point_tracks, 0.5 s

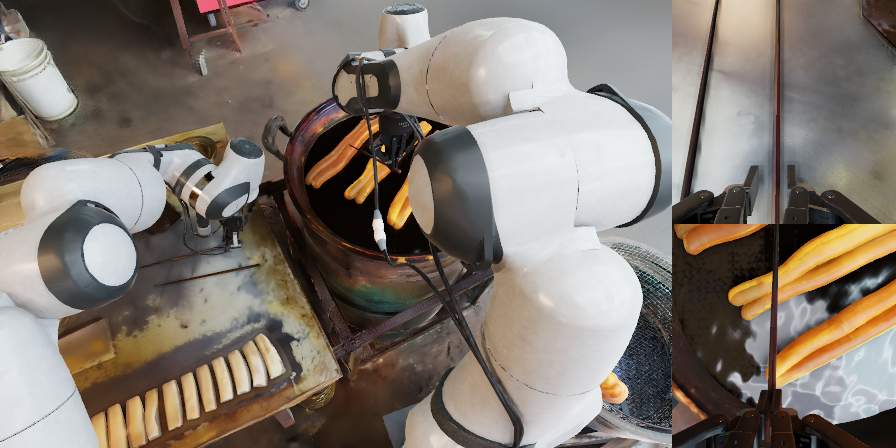R 133 -139 956, 5 62 78, 89 -38 25, 7. L -288 52 1093, -31 59 75, -29 -81 51, 28. Camera 965, 0 -54 -84
0: (396.1, 122.5, 0.862)
1: (387.9, 166.5, 0.952)
2: (397.8, 162.5, 0.959)
10: (233.5, 216.3, 1.004)
11: (226.5, 236.0, 1.105)
12: (229.2, 250.9, 1.081)

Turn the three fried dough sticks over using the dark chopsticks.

0: (396.1, 122.5, 0.862)
1: (389.2, 166.0, 0.953)
2: (396.6, 163.0, 0.958)
10: (233.2, 217.2, 1.000)
11: (225.7, 237.1, 1.102)
12: (228.6, 252.1, 1.077)
